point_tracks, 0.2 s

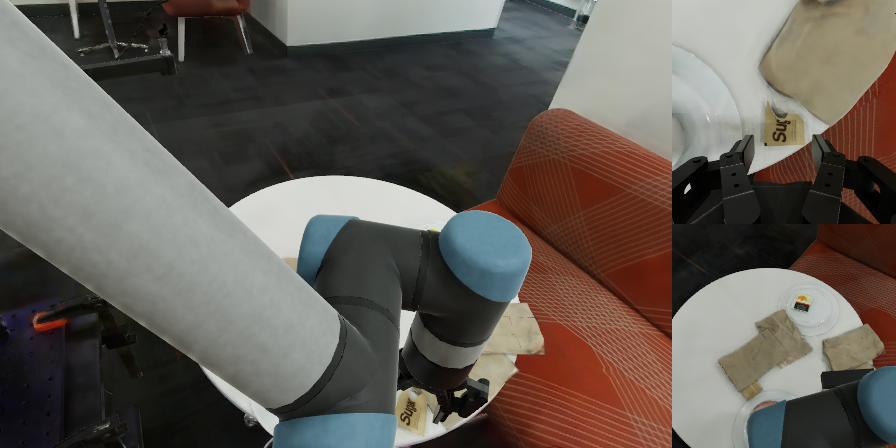R 104 233 544, -8 74 67, 93 29 -21, 52. Camera 577, 8 -74 -67
0: (438.0, 353.8, 0.464)
1: (389.0, 392.4, 0.552)
2: (443.0, 413.5, 0.537)

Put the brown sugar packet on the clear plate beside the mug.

0: (437.6, 356.4, 0.472)
1: (389.3, 394.2, 0.559)
2: (442.4, 414.9, 0.544)
